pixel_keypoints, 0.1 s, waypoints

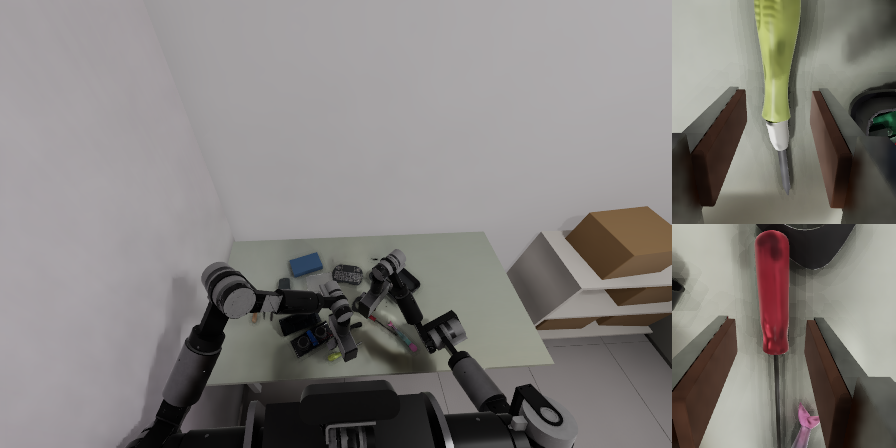R 144 356 1153, 0 67 75, 65 -57 51, 28. L 21 465 1055, -1 67 74, -40 -68 62, 28. Camera 1152, 0 -67 -74

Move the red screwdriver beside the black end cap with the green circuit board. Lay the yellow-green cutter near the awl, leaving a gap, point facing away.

R538609499533635502537626497 L506667500503678497507692503
